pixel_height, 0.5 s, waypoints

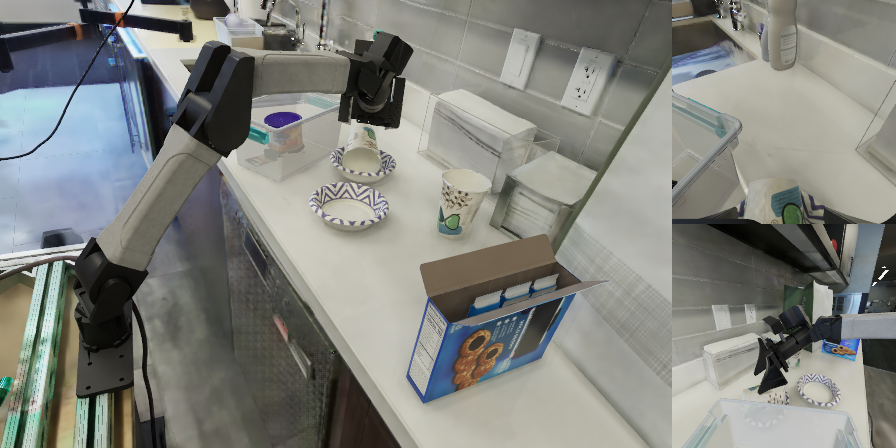R 101 349 908, 9 43 90, 99 0 -10, 74. Camera 463, 5 56 83, 100 -9 0

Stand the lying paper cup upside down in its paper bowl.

R363135076502493503500
